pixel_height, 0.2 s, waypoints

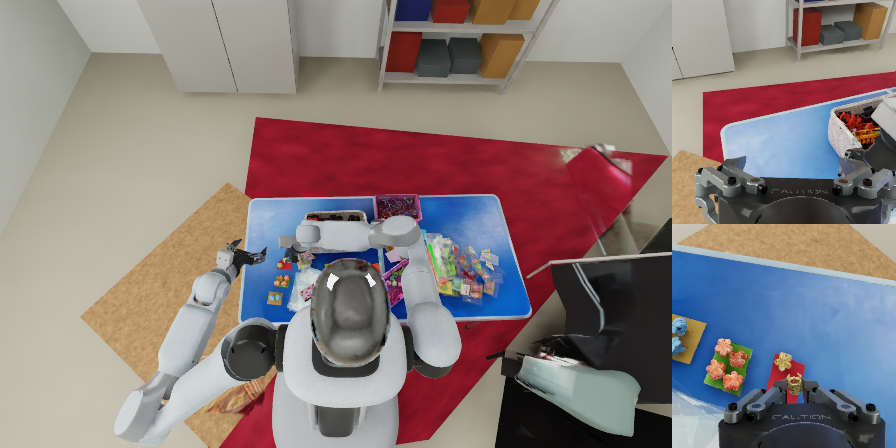R -185 1384 548, -39 92 4, -15 -10 98, 17. L -279 1190 535, 24 59 77, 95 1 -30, 101. Camera 1432, 2 89 46, 100 -2 0

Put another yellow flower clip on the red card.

R285260044500500500486
